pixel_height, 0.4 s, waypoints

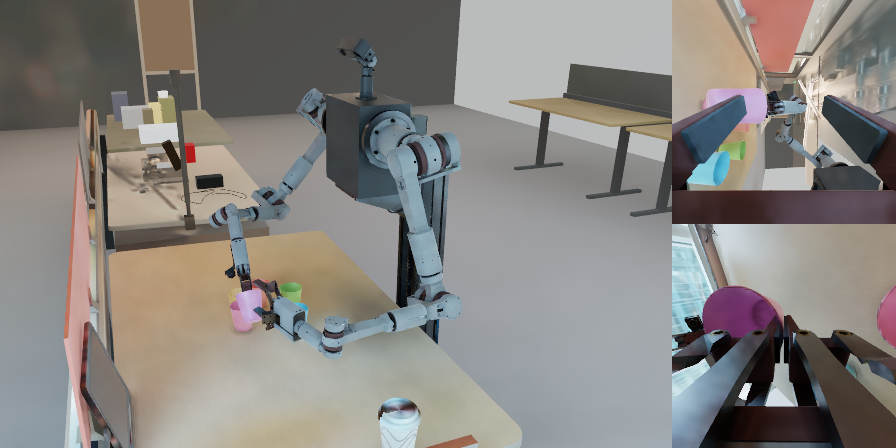R -254 816 1556, 24 67 -70, -9 73 67, 3. L -217 730 1438, -66 -8 75, 3 -100 -8, 78. Base. Head 0 50. Camera 956, 0 34 94, 100 0 0

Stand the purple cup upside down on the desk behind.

R248300146483500493497 L253294220500501500500 B500500500 E500499
